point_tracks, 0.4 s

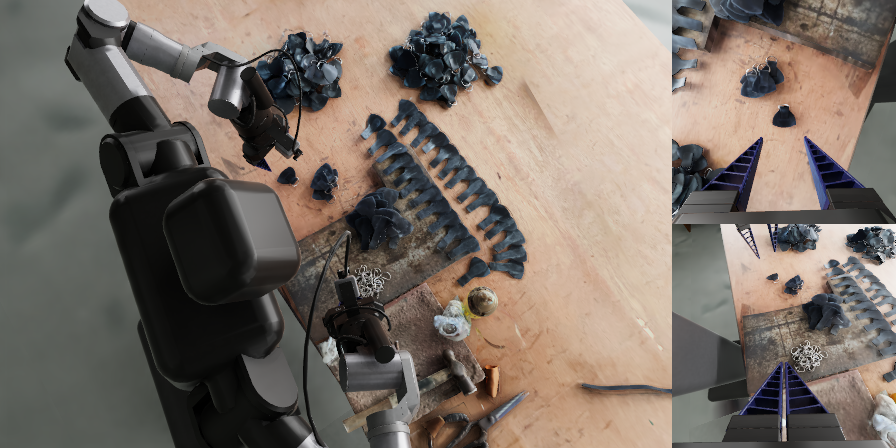R 23 152 1310, -20 -41 89, 95 -29 8, 6. L -140 -155 1473, 29 48 83, -64 74 -21, 62. Camera 1444, 0 -27 -96
0: (359.9, 326.3, 1.203)
1: (340.8, 296.9, 1.309)
2: (352.3, 293.2, 1.311)
10: (258.3, 129.4, 1.373)
11: (266.9, 171.9, 1.464)
12: (289.0, 147.4, 1.481)

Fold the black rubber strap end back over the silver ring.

done
